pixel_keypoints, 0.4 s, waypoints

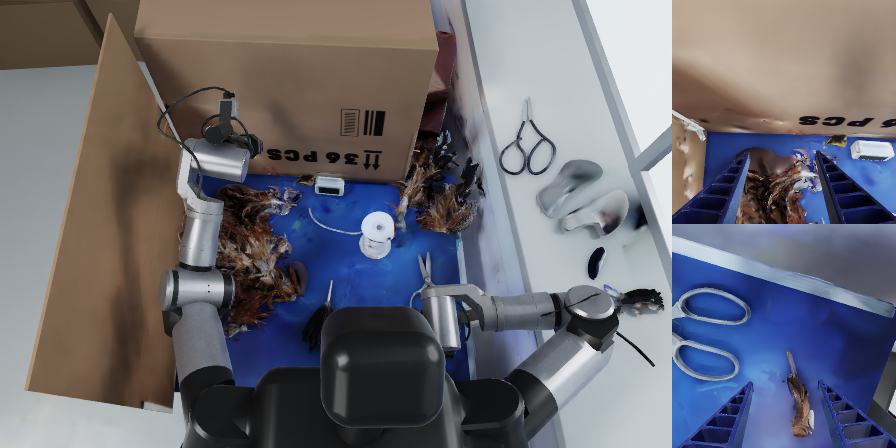R 259 284 1166, 26 32 91, 30 87 -39, 57. L -236 -207 1165, 0 -34 94, 100 1 0, 59. Camera 1275, 0 -43 -90

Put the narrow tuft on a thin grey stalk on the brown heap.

R581689531576673530590719528 L396391500423378500389377500
